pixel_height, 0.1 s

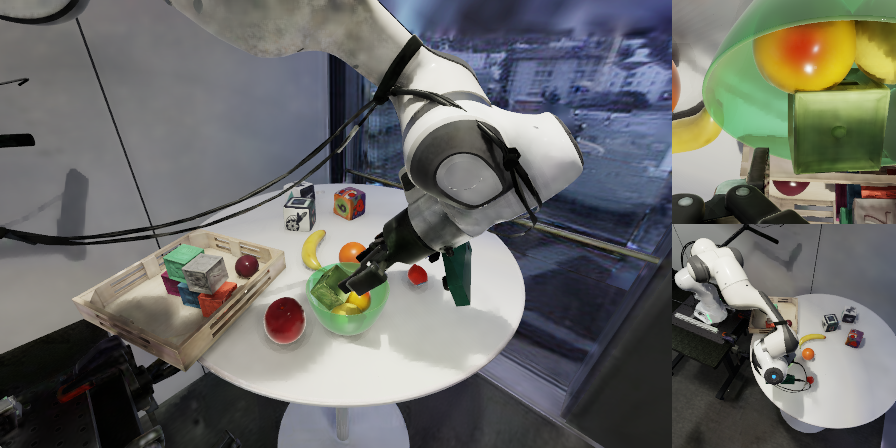R 25 317 397, -60 74 30, -41 4 -91, 80. Camera 429, 0 48 88, 100 1 0

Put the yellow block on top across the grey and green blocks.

R352276109498500501501
